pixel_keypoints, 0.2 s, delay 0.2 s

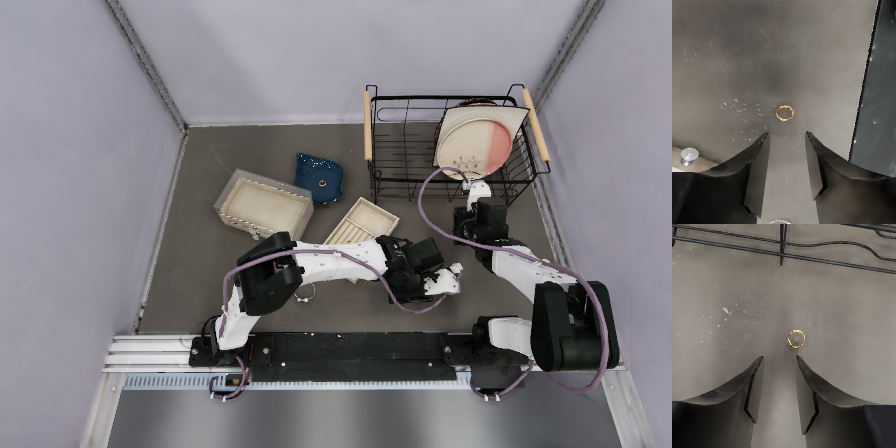R 338 11 995, -3 -34 94, 100 -10 -1, 32. L 168 174 921, 41 46 79, -6 88 -48, 37. Camera 946, -3 -48 -88

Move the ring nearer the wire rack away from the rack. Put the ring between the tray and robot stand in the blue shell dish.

R641533515616503512638504509 L552579500567622498566585502
